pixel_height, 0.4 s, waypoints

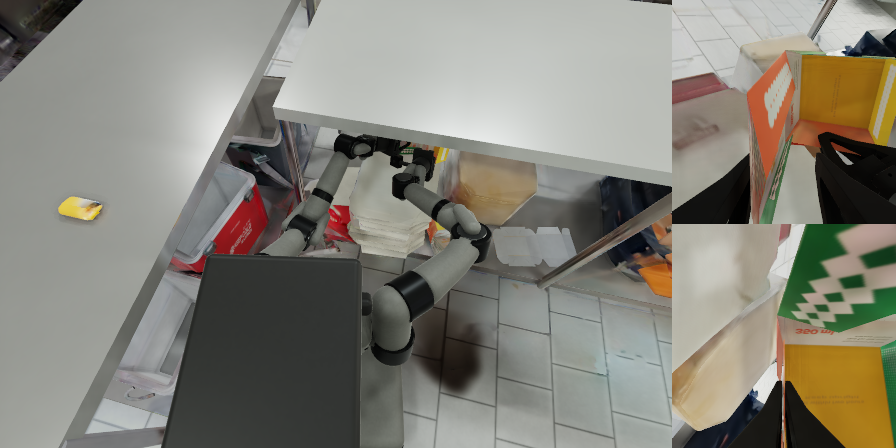R 304 945 760, 51 46 73, 2 -85 52, 2. L 207 890 785, 82 41 39, 55 -39 -74, 38. Camera 1449, -2 88 47, 100 2 0

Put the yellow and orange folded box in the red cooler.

R431157505500500499499 L404141558500499500495
